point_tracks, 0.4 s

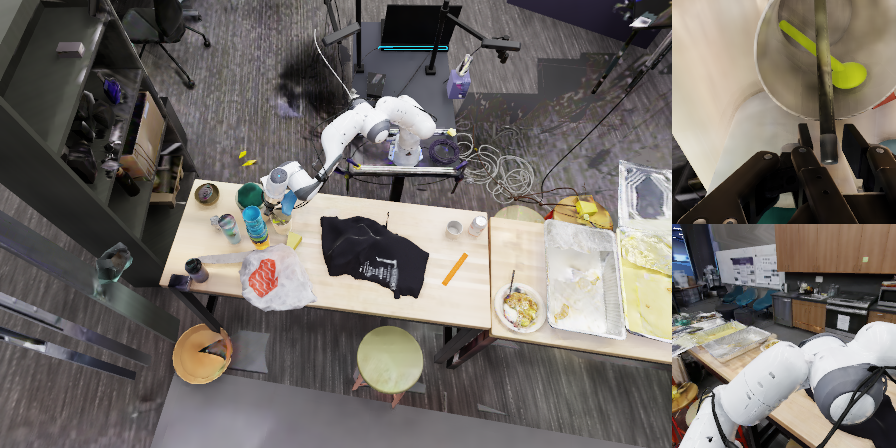R -310 -64 2022, -24 38 89, -32 84 -44, 29. Camera 1897, 0 -47 -88
0: (272.7, 199.3, 1.915)
1: (272.0, 206.0, 2.033)
2: (268.0, 214.7, 2.011)

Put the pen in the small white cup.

0: (272.9, 199.4, 1.913)
1: (272.3, 206.2, 2.031)
2: (268.3, 214.8, 2.010)
